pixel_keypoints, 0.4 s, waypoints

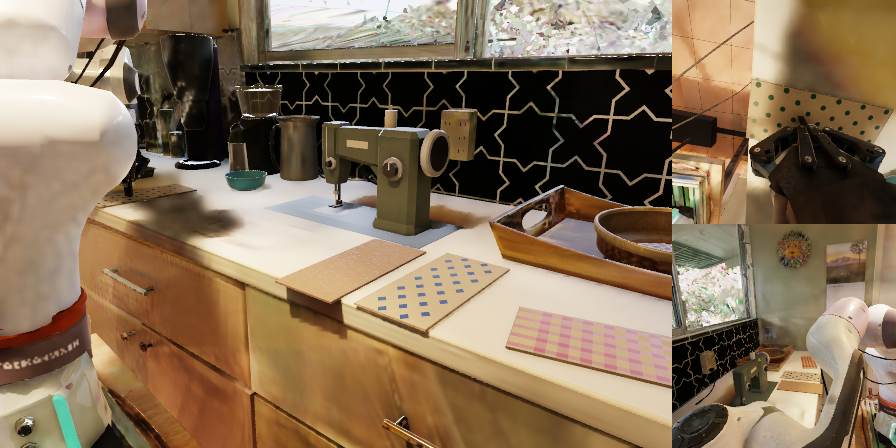R -525 -81 1214, -3 95 30, 54 -24 81, 0. Camera 293, 0 -96 -29

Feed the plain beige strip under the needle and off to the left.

R294364473296437476301436471
